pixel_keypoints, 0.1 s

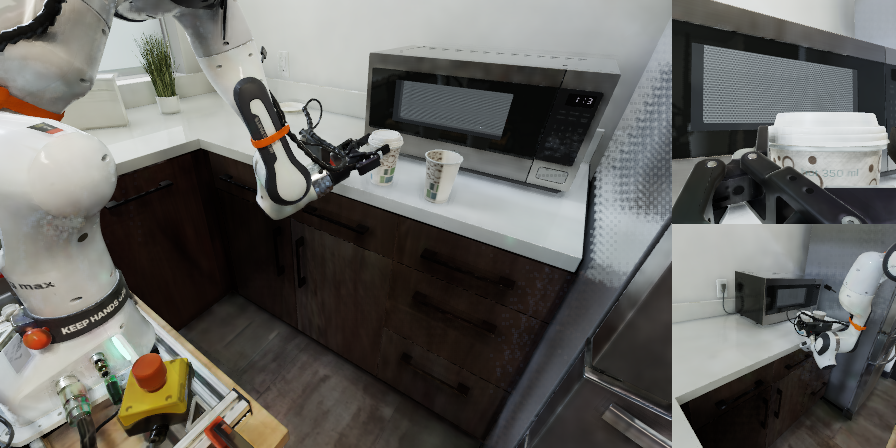R 114 -215 860, 84 -52 14, 43 50 -75, 84. Camera 405, 2 -84 -55

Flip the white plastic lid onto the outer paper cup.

R505412500534370495553386506
